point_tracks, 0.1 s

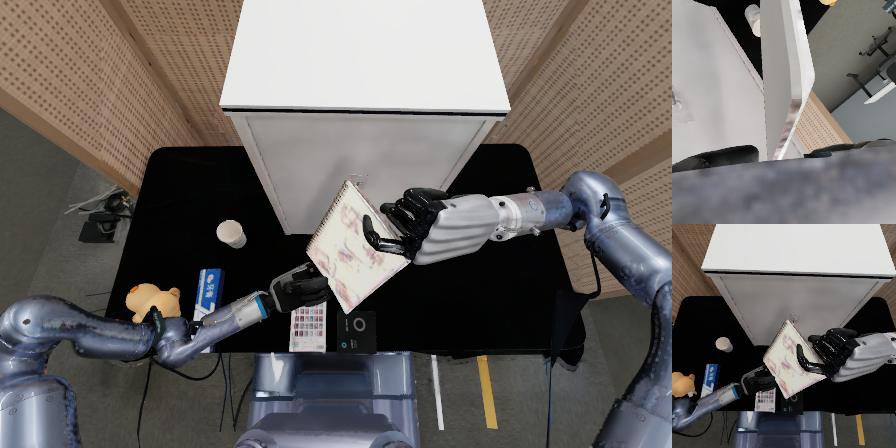R 57 -15 401, -76 -12 64, -64 34 -69, 35, tips -7 98 115, -21 127 141, -21 85 84, -35 80 71, -51 87 61. L -12 102 554, 66 -26 -71, 65 -28 71, 8, tips -16 106 102, -6 118 133, 6 84 83, 22 84 71, 39 90 64. Camera 891, 0 -38 -93
0: (468.5, 222.9, 0.324)
1: (387.4, 207.0, 0.420)
2: (365.9, 219.5, 0.382)
3: (-0.007, 0.098, 0.115)
4: (-0.021, 0.127, 0.141)
5: (-0.021, 0.085, 0.084)
6: (-0.035, 0.080, 0.071)
7: (-0.051, 0.087, 0.061)
10: (294.6, 284.6, 0.639)
11: (334.3, 274.5, 0.564)
12: (324.6, 280.5, 0.544)
13: (-0.016, 0.106, 0.102)
14: (-0.006, 0.118, 0.133)
15: (0.006, 0.084, 0.083)
16: (0.022, 0.084, 0.071)
17: (0.039, 0.090, 0.064)

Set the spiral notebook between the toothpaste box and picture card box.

0: (490.9, 229.1, 0.312)
1: (409.6, 207.1, 0.423)
2: (372.5, 227.7, 0.356)
3: (-0.009, 0.093, 0.122)
4: (-0.021, 0.137, 0.143)
10: (292.0, 287.9, 0.639)
11: (330.6, 277.6, 0.563)
12: (323.7, 281.8, 0.549)
14: (-0.006, 0.118, 0.134)
